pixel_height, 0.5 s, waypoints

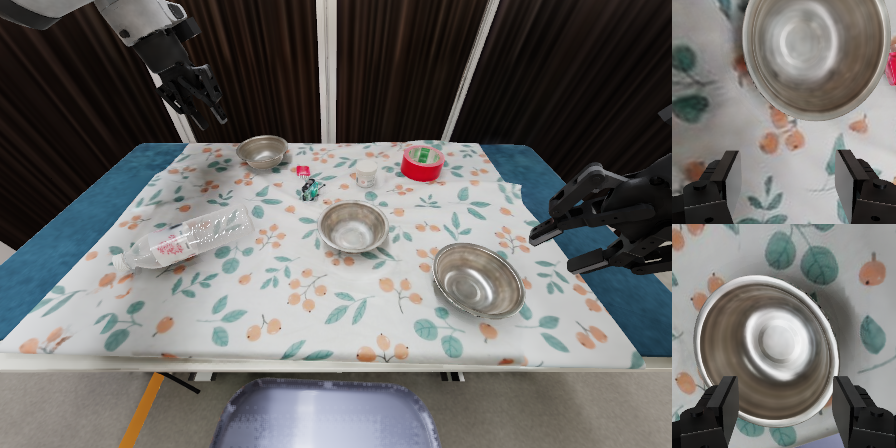R 278 240 183, -31 94 16, 79 35 -51, 48. L -278 237 540, 34 94 -3, 92 -34 -19, 48. Camera 384, 0 73 68, 100 0 0

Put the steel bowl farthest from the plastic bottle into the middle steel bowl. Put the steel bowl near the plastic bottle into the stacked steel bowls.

R556262118504486503501 L220122120496480496501
